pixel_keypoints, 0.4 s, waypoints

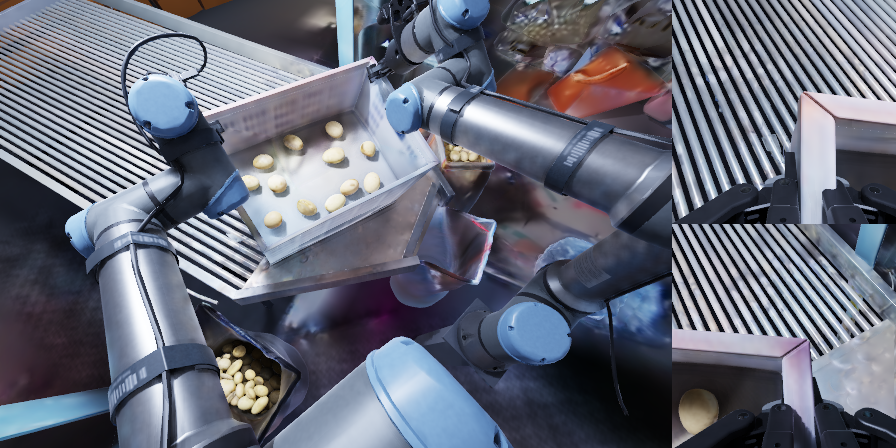R 103 -393 720, -36 -12 93, 84 -46 27, 10. L -323 -186 630, -34 -12 93, 83 -51 24, 11. Camera 800, 0 -46 -89

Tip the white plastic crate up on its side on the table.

R562242481531270480537265476 L347365458358369456350376460
